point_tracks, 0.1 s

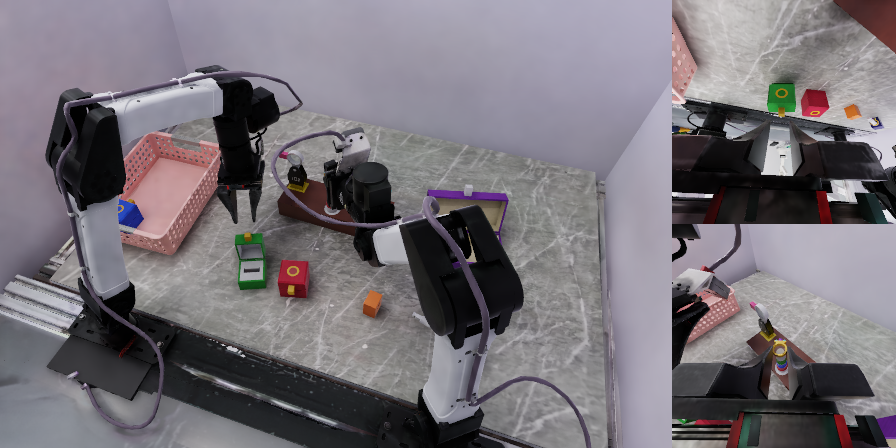R -8 -96 905, -40 -63 67, 91 -31 26, 23. L -179 -21 873, 3 76 65, 100 -5 2, 32. Camera 799, -1 -62 -78
0: (357.7, 212.7, 0.825)
1: (322.5, 179.9, 0.899)
2: (341.6, 174.0, 0.910)
10: (233.9, 161.7, 0.795)
11: (258.0, 212.9, 0.873)
12: (231.6, 214.3, 0.872)

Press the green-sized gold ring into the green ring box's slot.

0: (357.3, 209.5, 0.819)
1: (327.0, 174.2, 0.894)
2: (336.1, 171.3, 0.900)
10: (233.9, 161.7, 0.795)
11: (258.3, 212.9, 0.873)
12: (231.4, 214.3, 0.872)
